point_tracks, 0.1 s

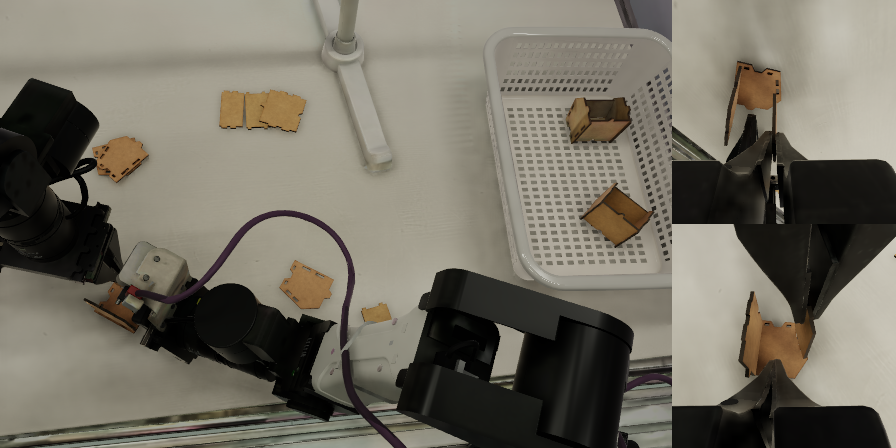R -222 97 680, -91 -23 35, 36 -85 37, 0. L -249 52 654, -10 37 92, 19 -90 39, 2. Camera 719, 9 -37 -93
0: (229.6, 341.7, 0.637)
1: (135.9, 317.9, 0.676)
2: (144.4, 301.9, 0.683)
10: (74.5, 231.4, 0.543)
11: (111.4, 261.7, 0.658)
12: (104.5, 280.9, 0.649)

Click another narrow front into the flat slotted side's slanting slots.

0: (228.5, 339.8, 0.650)
1: (135.9, 316.9, 0.687)
2: (144.1, 301.1, 0.695)
10: (77.0, 234.9, 0.551)
11: (110.8, 263.4, 0.666)
12: (104.8, 280.4, 0.658)
